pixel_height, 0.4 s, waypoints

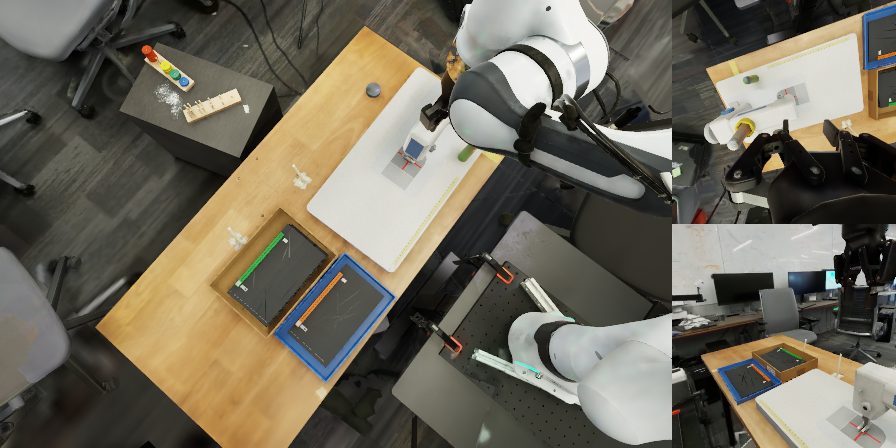R 211 655 337, 1 100 1, -83 1 -56, 56. Camera 1007, 0 98 19, 100 0 0

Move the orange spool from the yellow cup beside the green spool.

R470064336499464501501
